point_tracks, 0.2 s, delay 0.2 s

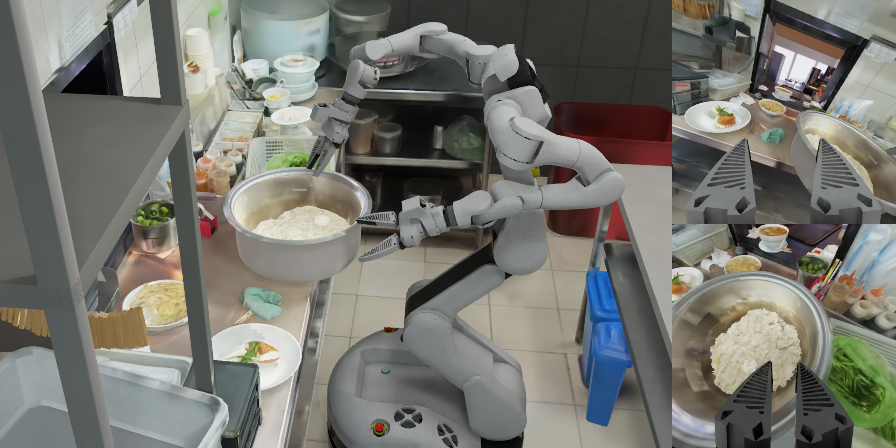R -70 -175 2641, -45 84 30, -41 -50 77, 43. L 67 42 2259, -93 25 28, -2 -78 62, 119. Base. Camera 1491, 0 -84 -54
0: (330.9, 135.4, 2.605)
1: (317.8, 173.0, 2.617)
2: (310.1, 164.1, 2.666)
10: (403.0, 228.6, 2.225)
11: (359.9, 219.4, 2.302)
12: (361.8, 260.3, 2.216)
base: (0.000, 0.000, 0.000)

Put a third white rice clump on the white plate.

0: (334.7, 149.8, 2.579)
1: (322.5, 188.8, 2.585)
2: (312.5, 177.7, 2.644)
